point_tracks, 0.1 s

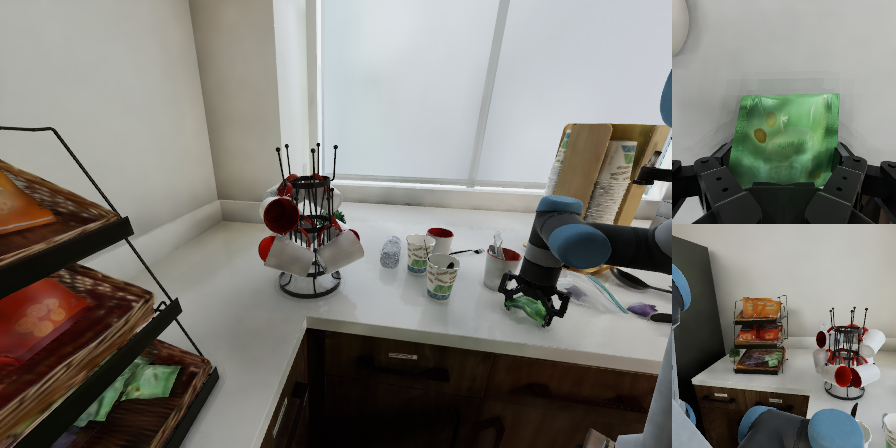R 482 228 703, -1 93 35, 66 27 -70, 72. Camera 475, 1 -93 -36
0: (539.1, 272.9, 0.660)
1: (506.6, 305.6, 0.735)
2: (548.1, 323.8, 0.671)

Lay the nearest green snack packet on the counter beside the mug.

0: (538.7, 274.4, 0.662)
1: (506.3, 306.8, 0.737)
2: (547.6, 325.2, 0.672)
